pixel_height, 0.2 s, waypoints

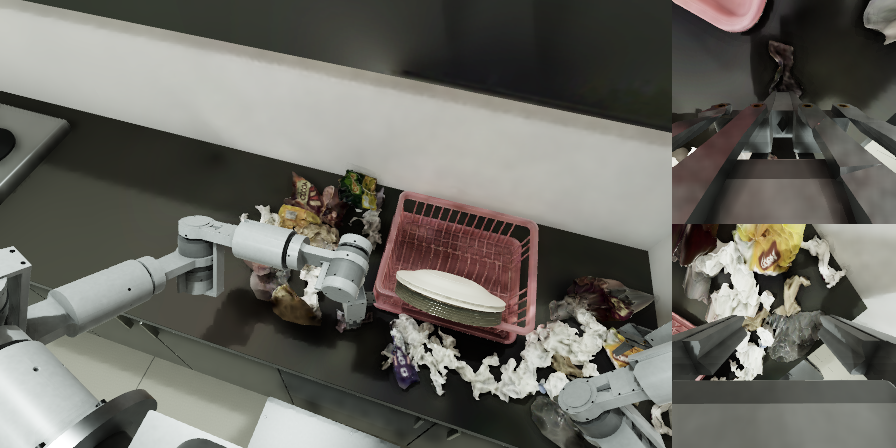R 581 818 204, 2 100 -1, 44 -2 -90, 74. L 34 956 363, 0 100 0, 18 0 -98, 0. Camera 981, 0 83 56, 100 0 0

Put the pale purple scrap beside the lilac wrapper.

R637372162 L351318043500499500501
